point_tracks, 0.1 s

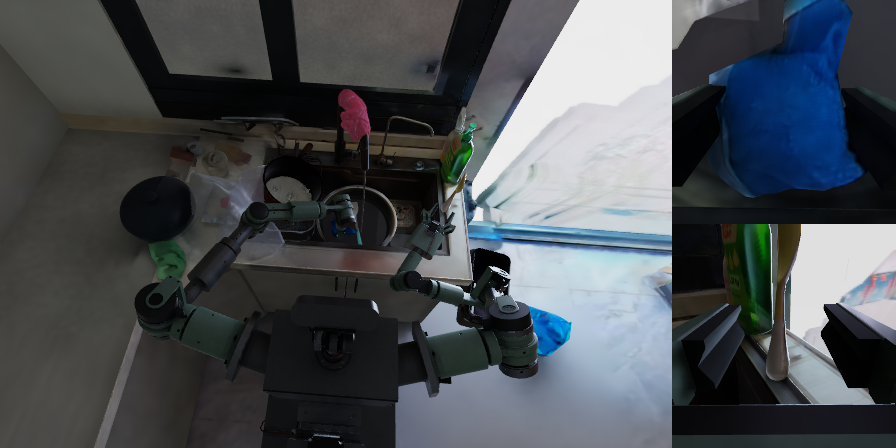R 387 -46 1304, 57 -71 43, 82 50 -27, 51. L 24 9 1574, 1 28 96, -8 96 -28, 65. Camera 1439, 1 -48 -88
0: (428.6, 235.4, 1.253)
1: (435.0, 206.4, 1.314)
2: (453.0, 216.2, 1.295)
10: (341.6, 217.9, 1.459)
11: (340.7, 235.6, 1.562)
12: (342.2, 216.8, 1.586)

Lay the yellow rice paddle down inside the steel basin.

0: (428.6, 235.3, 1.253)
1: (434.9, 206.3, 1.314)
2: (453.2, 216.3, 1.295)
10: (341.8, 218.1, 1.460)
11: (341.0, 235.2, 1.564)
12: (342.4, 217.6, 1.587)
